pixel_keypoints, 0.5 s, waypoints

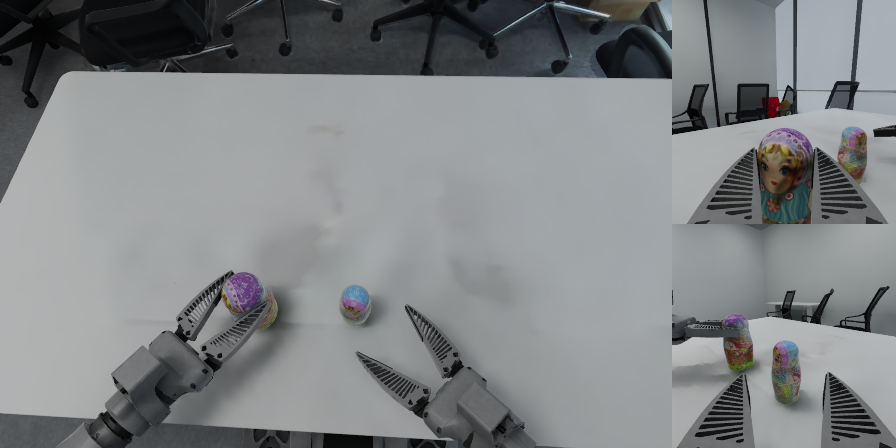R 82 177 642, -64 -53 55, 74 -61 27, 99. L -149 114 658, 62 -67 41, 78 55 -30, 72. Camera 745, -3 -44 -90

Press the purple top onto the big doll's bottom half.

R610751500523705499578626501 L353692498439643489382570508
